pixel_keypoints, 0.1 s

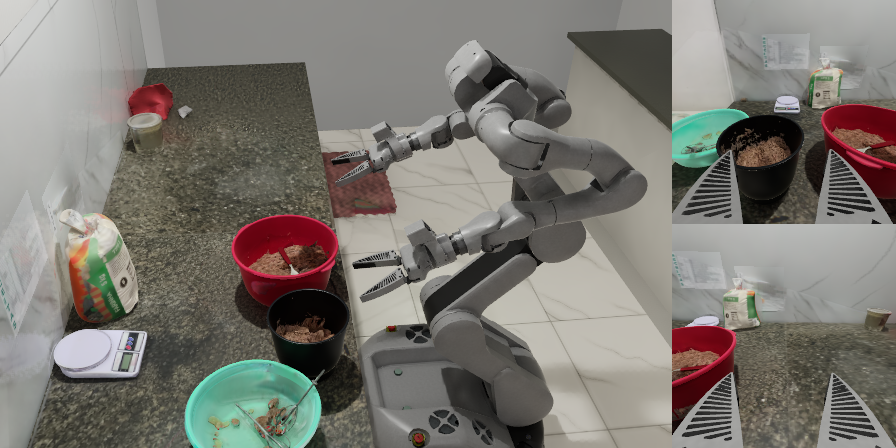R 3 -160 2133, -92 36 15, -9 -58 81, 119. L 60 139 1689, -92 37 12, -11 -55 83, 119. Camera 1289, 0 -83 -56

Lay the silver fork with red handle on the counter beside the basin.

R537402500503442500498406499
